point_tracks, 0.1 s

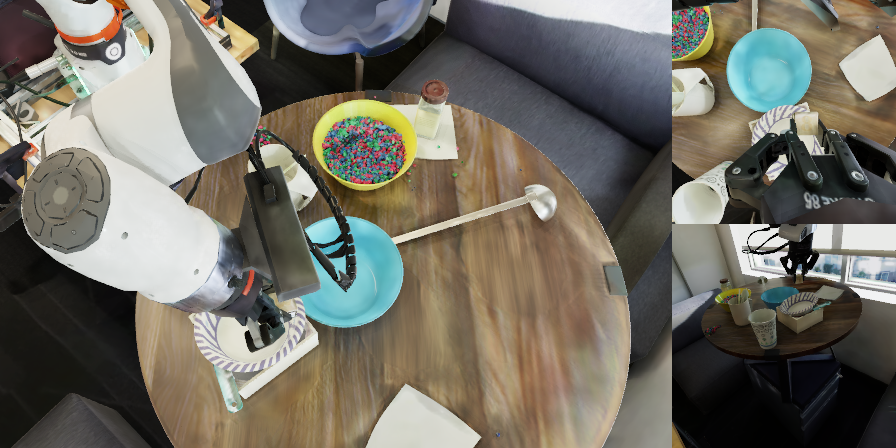R -72 101 650, 31 34 89, 31 85 -44, 31. Camera 786, 0 -45 -89
0: (229.7, 281.9, 0.544)
1: (272.4, 287.1, 0.661)
2: (282.9, 324.6, 0.639)

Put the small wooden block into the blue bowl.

0: (284.8, 243.3, 0.600)
1: (311.8, 267.1, 0.712)
2: (315.8, 280.7, 0.703)
